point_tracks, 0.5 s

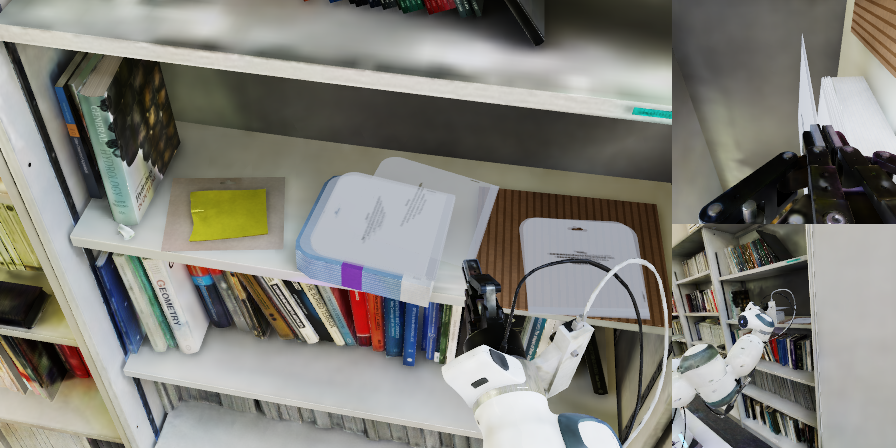R 186 62 1065, -10 -74 66, 0 67 74, 2. Camera 1354, -1 -68 -73
0: (491.4, 342.9, 0.985)
1: (472.2, 264.4, 1.057)
2: (470.1, 274.3, 1.073)

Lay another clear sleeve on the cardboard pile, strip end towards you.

0: (494.9, 368.6, 0.960)
1: (515.2, 288.9, 1.024)
2: (512.1, 297.4, 1.040)
